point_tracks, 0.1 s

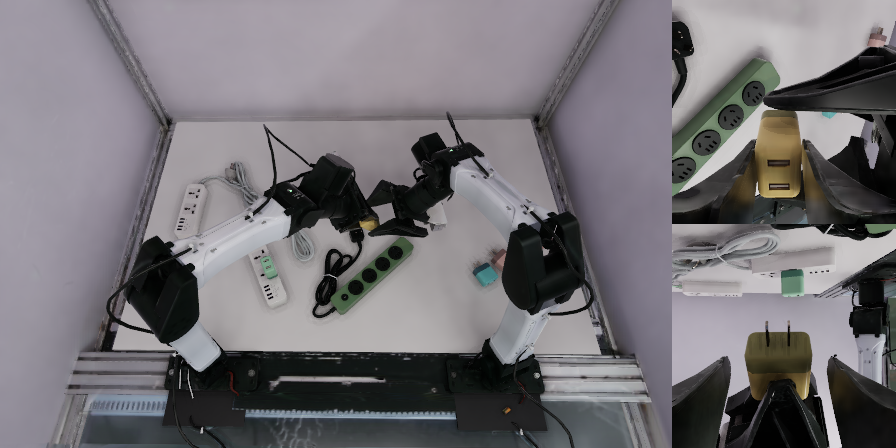R 84 -10 889, -61 49 63, 16 85 -50, 66. L 67 -15 888, 54 -5 84, 75 -43 -51, 26. Camera 945, -3 -49 -87
0: (414.5, 189.6, 0.813)
1: (370.6, 203.2, 0.910)
2: (378.8, 236.2, 0.867)
10: (337.0, 219.6, 0.788)
11: (375.0, 212.7, 0.877)
12: (358.4, 221.9, 0.900)

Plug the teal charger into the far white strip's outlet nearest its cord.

0: (430.6, 180.8, 0.802)
1: (384.2, 196.0, 0.898)
2: (395.2, 229.5, 0.857)
10: (331.2, 218.5, 0.784)
11: (364.0, 214.7, 0.882)
12: (356.8, 218.7, 0.892)
